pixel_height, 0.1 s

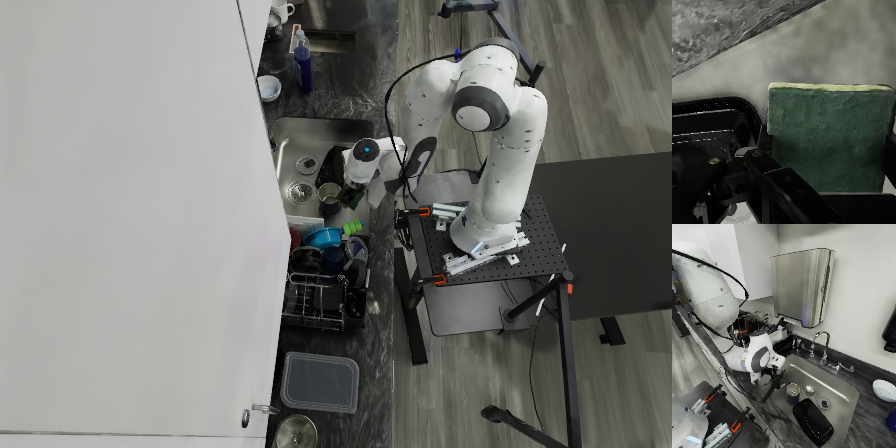R 51 1297 754, -9 98 15, -52 8 -85, 67. Camera 1489, 0 89 45, 100 0 0

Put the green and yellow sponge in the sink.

R347205146491505496459
